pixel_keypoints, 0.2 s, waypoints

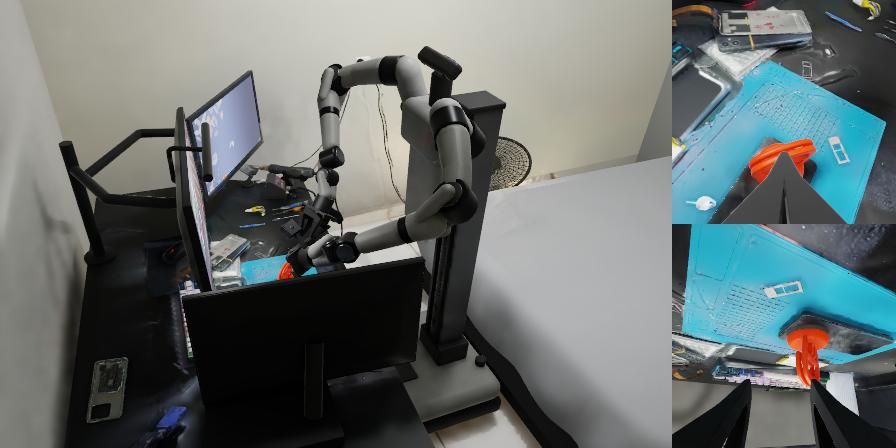R -89 38 1649, -45 89 9, 71 41 -58, 37. L -130 96 1533, -58 9 81, 67 -51 54, 0. Camera 1070, 0 -83 -56

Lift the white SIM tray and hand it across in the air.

R490474494464517502477533495 L477548500457548500451554500
